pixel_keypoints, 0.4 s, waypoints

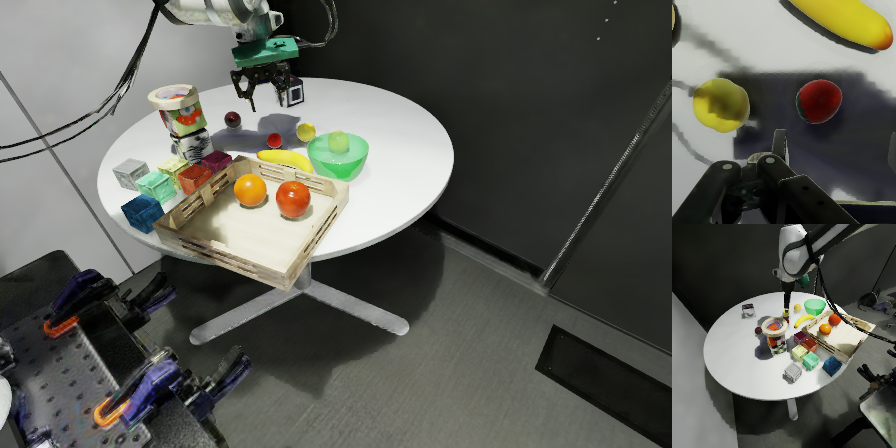R -177 -304 862, 3 66 75, -94 27 -20, 68. Camera 490, -1 -73 -68

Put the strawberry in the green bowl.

R425263533449328526419337529
